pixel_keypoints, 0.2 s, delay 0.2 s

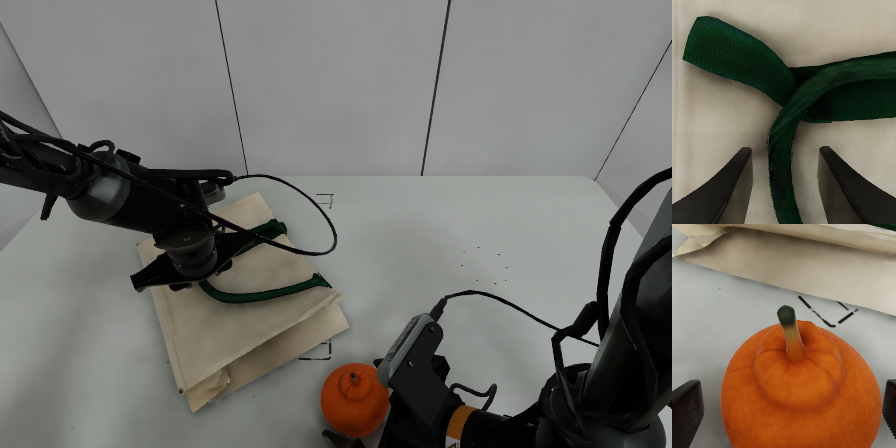R 30 215 443, -65 12 75, 60 -53 60, 100. L -212 78 573, -22 41 89, 85 -36 38, 37. Camera 496, -1 -73 -69

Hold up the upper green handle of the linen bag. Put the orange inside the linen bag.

R604805523489822518545704515 L354540514381569510348589513
